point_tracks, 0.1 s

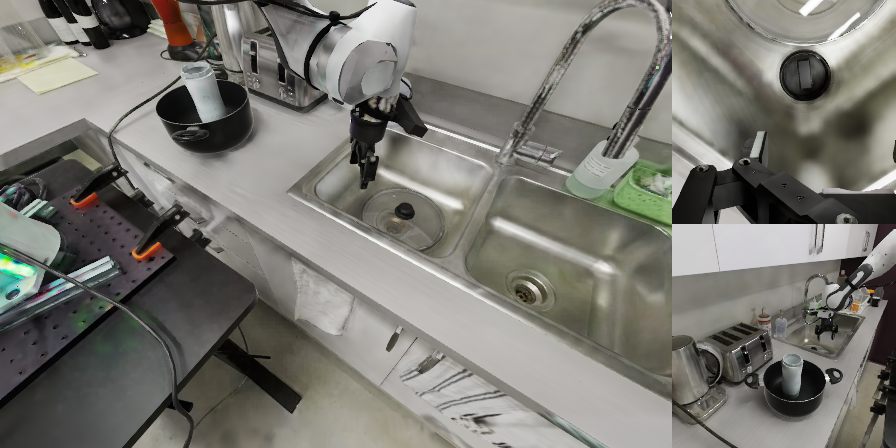R 52 -116 663, -10 63 77, 17 78 -61, 88. Camera 661, -1 -62 -79
0: (366.4, 132.1, 0.570)
1: (352.8, 161.8, 0.696)
2: (362.4, 191.7, 0.630)

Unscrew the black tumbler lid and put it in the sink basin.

0: (367.6, 132.5, 0.573)
1: (353.9, 161.9, 0.698)
2: (363.5, 191.8, 0.633)
